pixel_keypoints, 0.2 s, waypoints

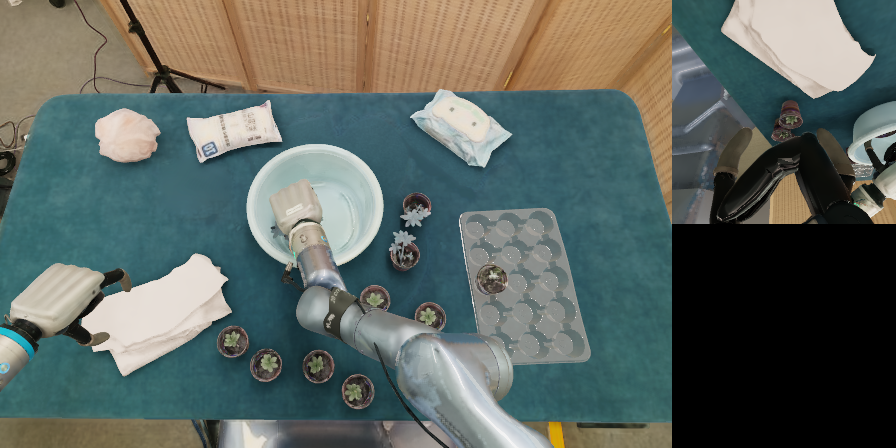R -77 6 865, -21 46 86, -41 -84 35, 62, tips -21 88 127, -36 139 144, -29 81 87, -42 78 75, -55 82 61. L -346 135 689, 52 45 72, 28 -89 35, 66, tips 33 81 127, 49 137 137, 46 76 89, 53 76 66, 69 76 56. Camera 859, -2 -37 -93

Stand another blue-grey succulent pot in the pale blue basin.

R470458500470535498452477501t500500500i500500500 L201589500292588501265673498t500501499i500500500
